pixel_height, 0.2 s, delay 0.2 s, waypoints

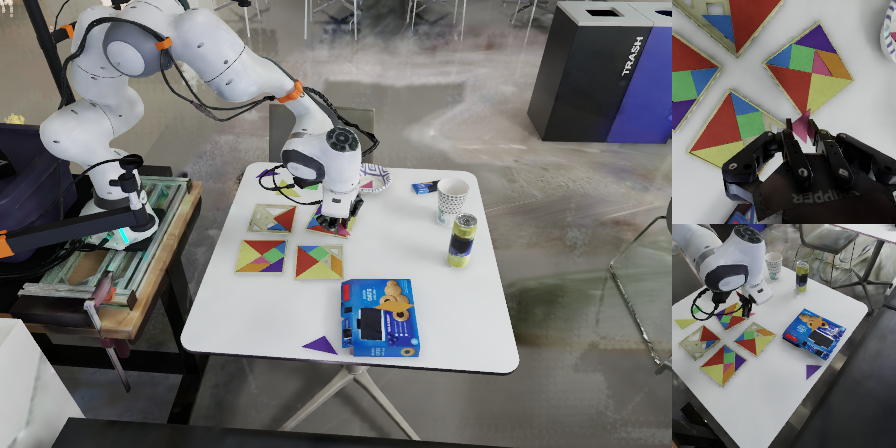R 7 860 989, -2 96 28, 82 -14 55, 28. Camera 920, 0 65 76, 100 0 0

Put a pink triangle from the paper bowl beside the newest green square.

R323251034506568520498
